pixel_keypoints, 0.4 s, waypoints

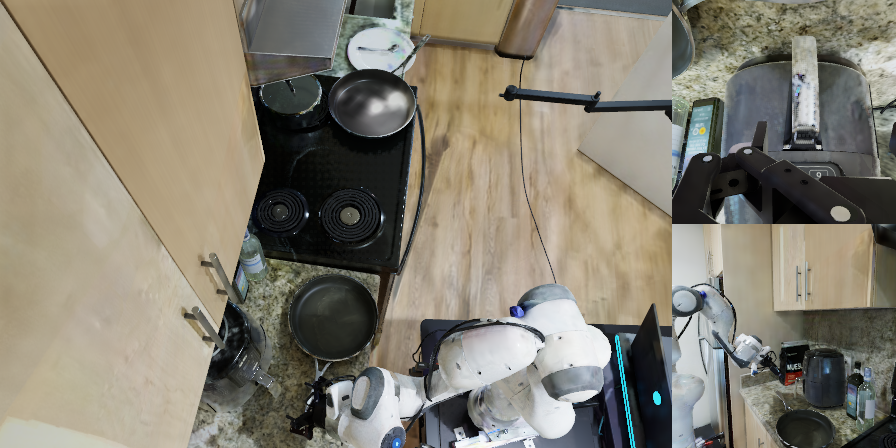R -98 450 1357, -62 2 78, -49 77 -41, 87. Camera 1602, 0 -46 -89

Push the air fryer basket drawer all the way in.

R494782495476736496455793496
